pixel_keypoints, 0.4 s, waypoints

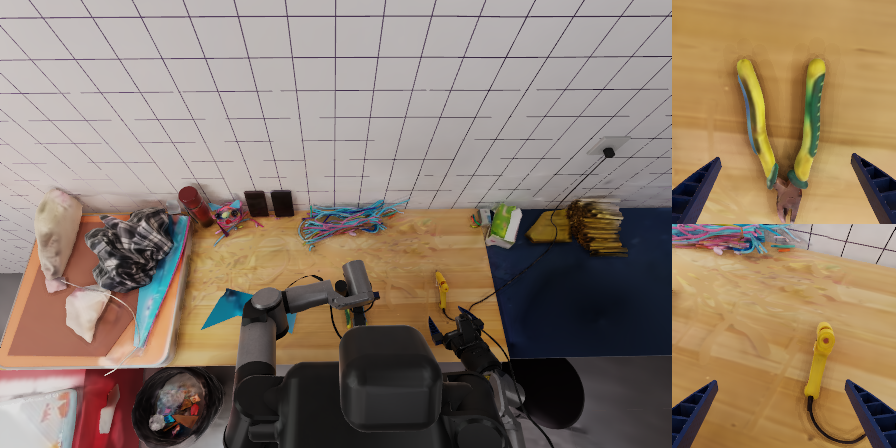R 364 303 1170, -24 -48 84, 95 -30 10, 102. L 65 286 1265, 0 42 91, -99 15 -8, 102. Camera 1331, 1 -42 -91

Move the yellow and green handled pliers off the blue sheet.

R628661503592634512627620511 L520610517501626516533617515
